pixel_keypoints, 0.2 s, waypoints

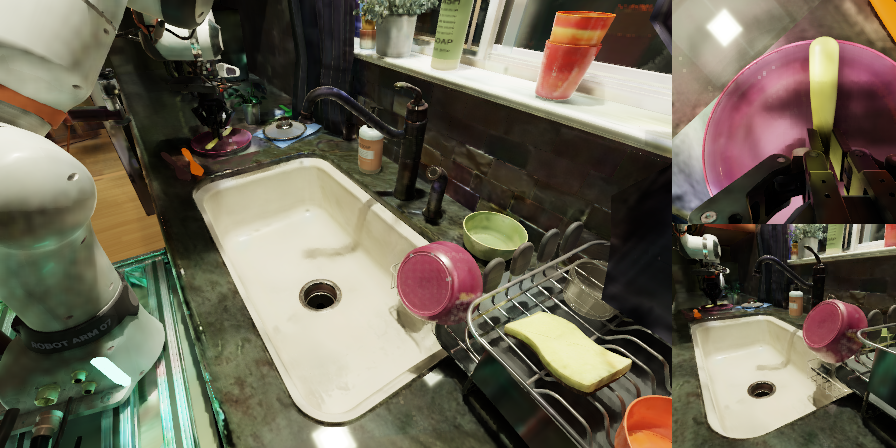R -373 -278 1003, -2 85 53, -98 -11 14, 13. Camera 452, 0 -78 -62

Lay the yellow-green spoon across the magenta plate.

R377310506387370506381369504
